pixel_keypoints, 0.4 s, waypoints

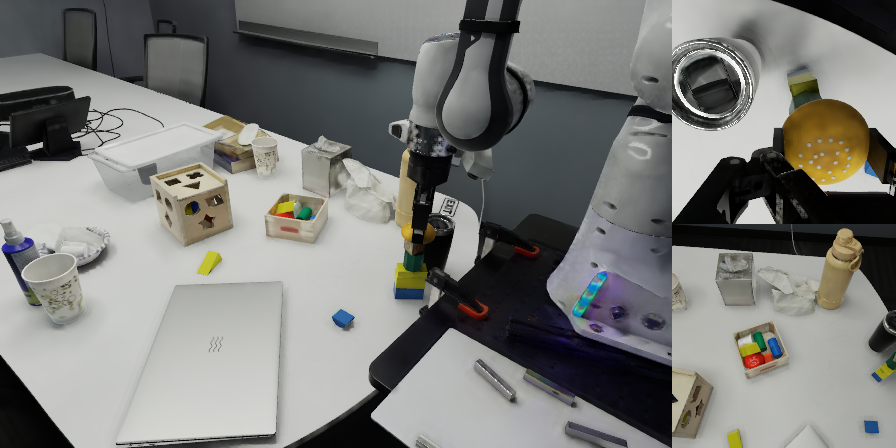R 161 13 803, -2 85 53, -26 50 -82, 61. Camera 599, 1 -85 -53

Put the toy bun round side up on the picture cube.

R588431509582506488580523530
